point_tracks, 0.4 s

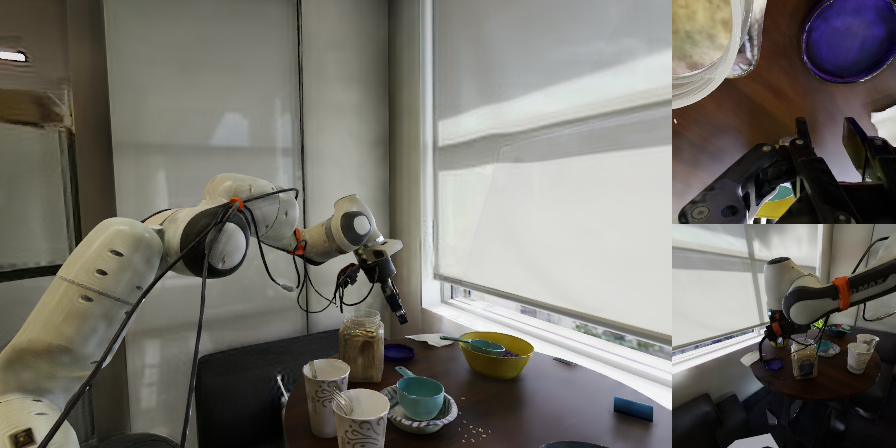R 174 246 989, 42 91 0, 10 -5 99, 31. Camera 424, -1 -100 -6
0: (382.7, 275.9, 0.988)
1: (402.6, 320.1, 0.963)
2: (401.1, 314.3, 1.014)

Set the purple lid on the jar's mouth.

0: (370.4, 285.2, 1.051)
1: (396.5, 322.5, 1.026)
2: (395.2, 316.6, 1.077)
